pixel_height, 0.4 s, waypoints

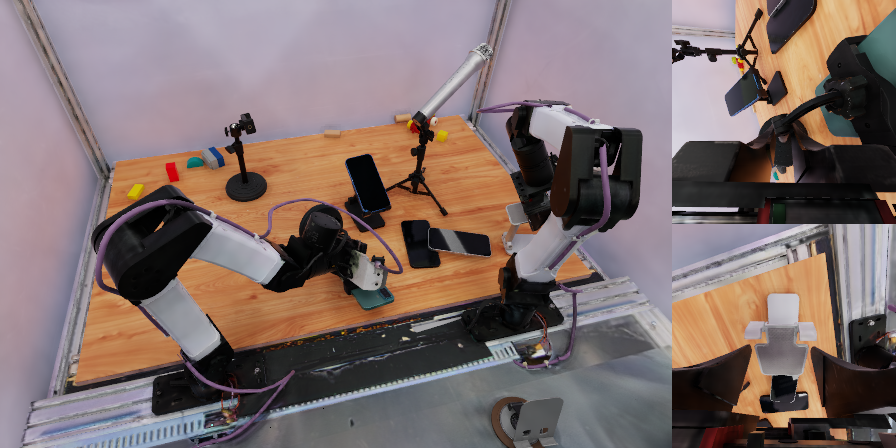R 435 664 709, 51 86 -2, -4 0 -100, 85. L 20 692 637, 59 49 64, -18 85 -49, 20. Camera 779, 0 70 71, 100 0 0

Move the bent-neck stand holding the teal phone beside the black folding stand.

R532211114500500500501 L345224126472508480481
